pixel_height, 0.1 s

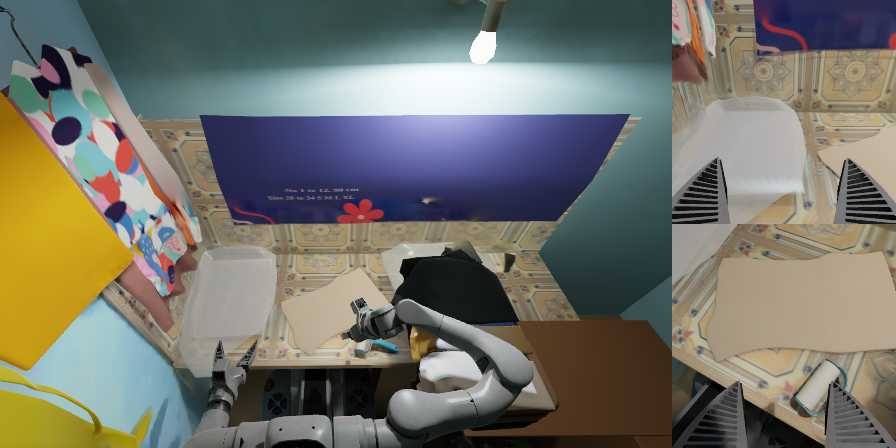R 63 1128 529, -23 92 33, 89 5 46, 85. L -351 1107 474, -4 35 93, 100 1 4, 119. Camera 1320, 0 72 69, 100 0 0

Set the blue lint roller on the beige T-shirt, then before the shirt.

R360330187512480471498
